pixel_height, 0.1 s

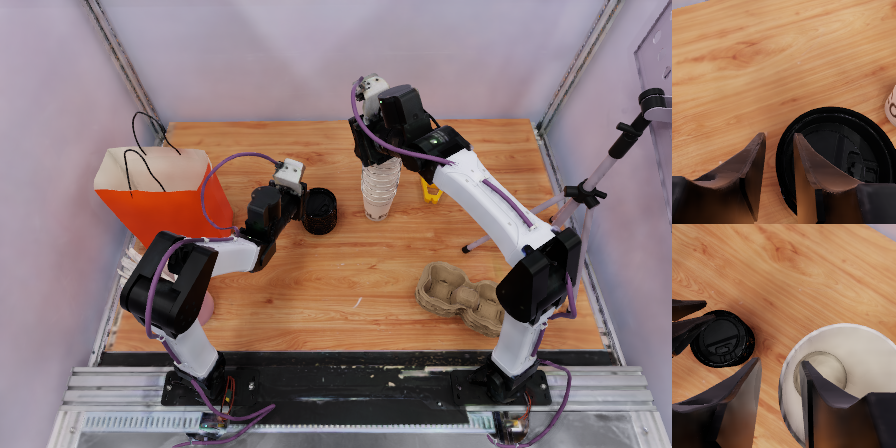R 47 673 598, -46 55 70, 83 0 55, 27. L -98 829 598, 37 23 90, 92 1 -38, 20. Camera 945, -2 85 52, 100 2 0

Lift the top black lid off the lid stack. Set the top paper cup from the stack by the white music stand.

R366146281503500502499 L303193108498502500501
